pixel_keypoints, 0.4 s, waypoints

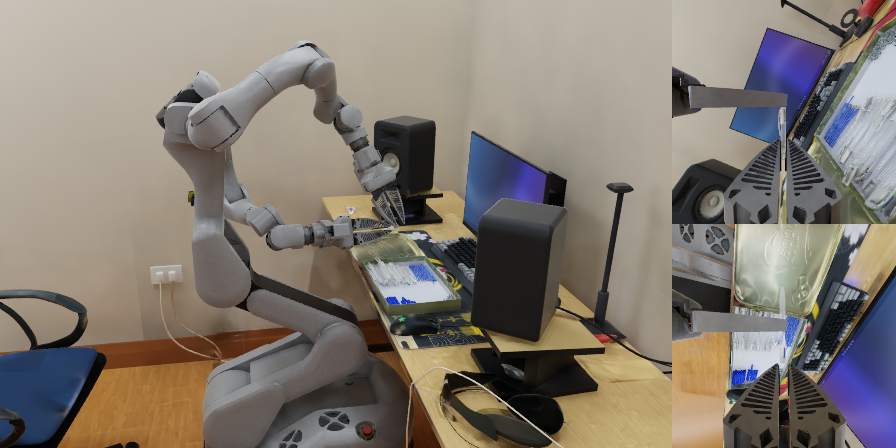R 183 -6 1898, 45 89 2, 85 -43 30, 15. L 155 15 1968, 96 -8 28, 10 99 -9, 8. Camera 823, 0 -94 -34

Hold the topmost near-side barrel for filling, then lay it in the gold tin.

R542436494555496494566486495 L513512500551512500550503500
